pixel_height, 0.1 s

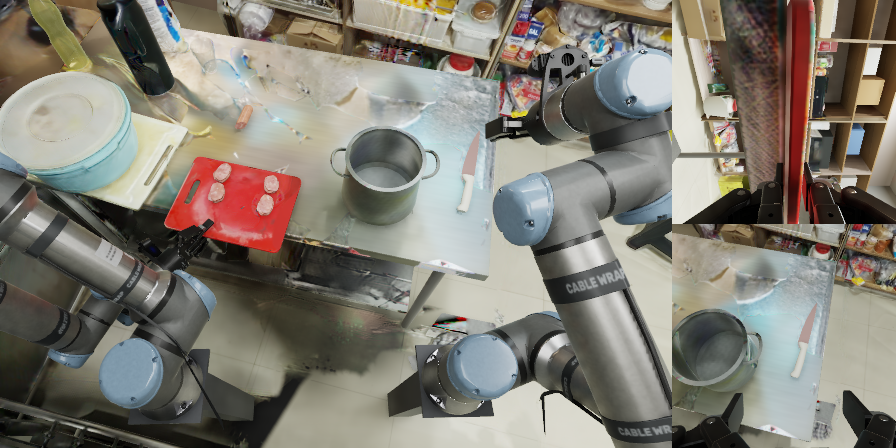R 340 594 497, 0 88 48, 100 -1 2, 88. L -342 1016 526, 59 0 81, -1 -100 0, 18. Camera 1022, 1 89 46, 100 -1 0

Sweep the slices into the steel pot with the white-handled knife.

L210225007500500500482
